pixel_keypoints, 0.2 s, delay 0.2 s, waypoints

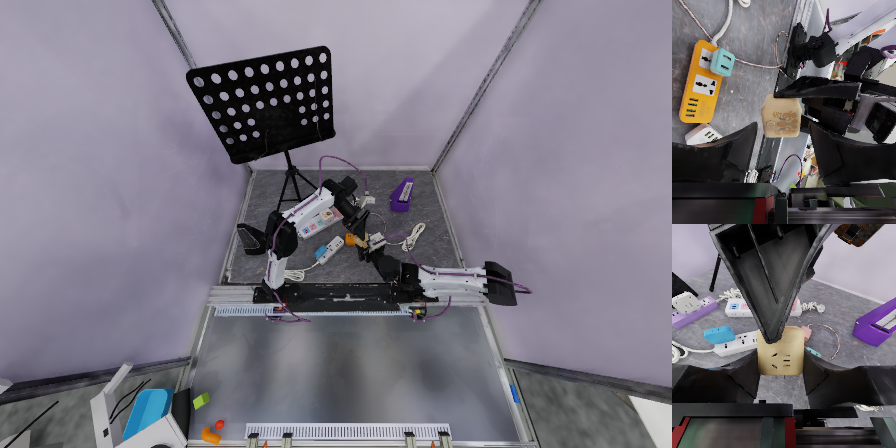R 114 76 833, -45 -69 56, 88 -45 15, 57. L 98 42 821, 69 66 30, 25 18 -95, 79. Camera 941, -1 -48 -88

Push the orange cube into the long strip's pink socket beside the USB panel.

R543561500520532501534521498 L506491510530525504520516517
